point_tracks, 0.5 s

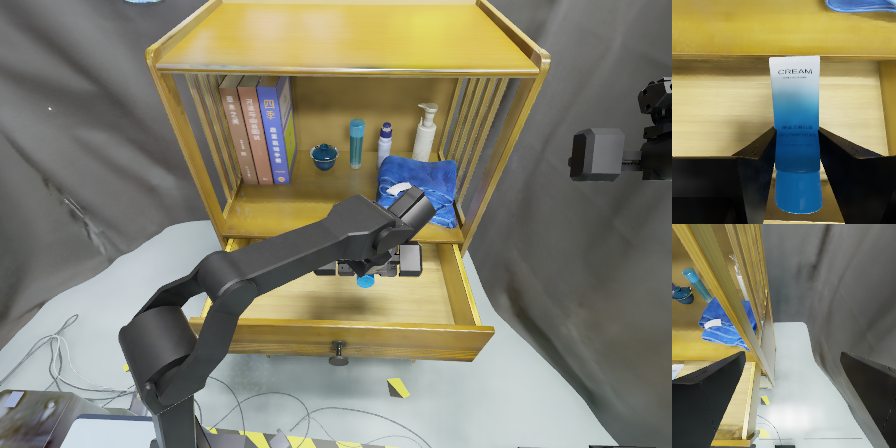R 386 -87 456, 2 -11 99, 100 2 -2, 86. L 54 79 630, 0 25 97, 100 1 0, 29. Camera 719, 0 -69 -72
0: (701.2, 153.3, 0.336)
1: (569.7, 162.0, 0.457)
2: (645.4, 163.2, 0.455)
10: (370.1, 254.8, 0.514)
11: (376.0, 264.5, 0.630)
12: (351.1, 264.2, 0.630)

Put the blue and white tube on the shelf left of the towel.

0: (701.4, 153.3, 0.336)
1: (569.7, 161.9, 0.457)
2: (645.5, 163.2, 0.455)
10: (351.2, 225.7, 0.559)
11: (353.3, 239.6, 0.675)
12: (343.8, 239.4, 0.675)
